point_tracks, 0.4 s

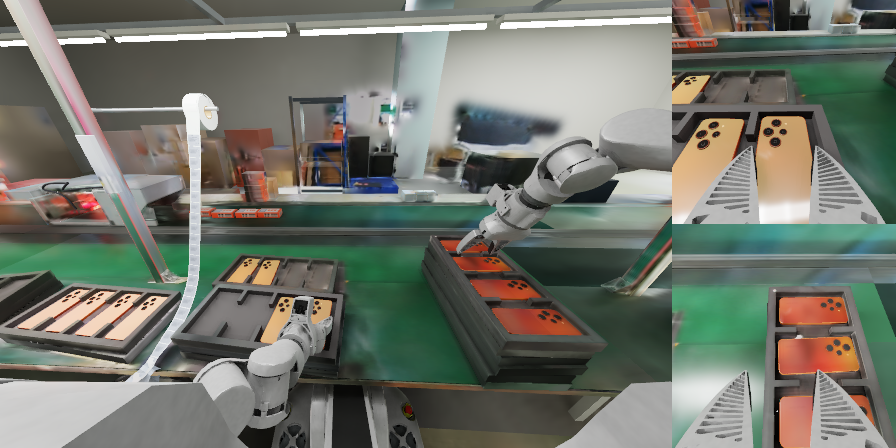R 438 82 645, 4 57 82, 100 1 -5, 86. L -62 295 640, 12 17 98, 99 5 -13, 78. Base. Camera 654, -1 -89 -45
0: (499.0, 229.1, 0.546)
1: (458.1, 249.7, 0.648)
2: (492.9, 250.2, 0.642)
10: (306.2, 331.7, 0.523)
11: (331.7, 320.4, 0.634)
12: (301.0, 316.9, 0.646)
base: (0.000, 0.000, 0.000)

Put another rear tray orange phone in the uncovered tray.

0: (499.1, 229.1, 0.546)
1: (457.9, 249.6, 0.648)
2: (493.2, 250.2, 0.642)
10: (306.4, 332.8, 0.524)
11: (334.2, 321.6, 0.634)
12: (298.9, 317.6, 0.649)
